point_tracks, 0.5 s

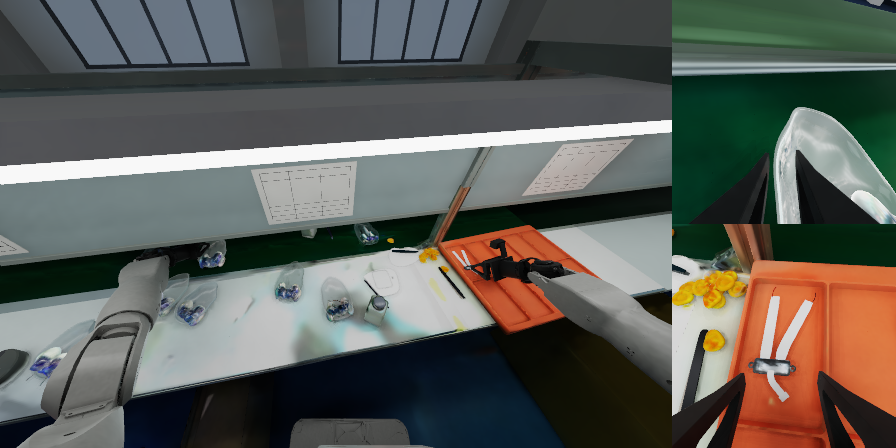R 568 164 785, -25 8 96, 94 -20 26, 63. L -588 98 895, 27 -18 95, 95 -8 -29, 22. Base. Camera 728, 0 -71 -70
0: (513.9, 269.8, 0.669)
1: (472.0, 268.2, 0.774)
2: (487.8, 262.8, 0.796)
10: (177.9, 254.4, 0.782)
11: (208.9, 245.7, 0.889)
12: (201.7, 246.1, 0.901)
base: (0.000, 0.000, 0.000)

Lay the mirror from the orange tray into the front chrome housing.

0: (503.3, 270.3, 0.682)
1: (463.6, 267.7, 0.789)
2: (480.5, 263.4, 0.808)
10: (177.9, 254.4, 0.782)
11: (209.0, 245.7, 0.889)
12: (201.6, 246.1, 0.902)
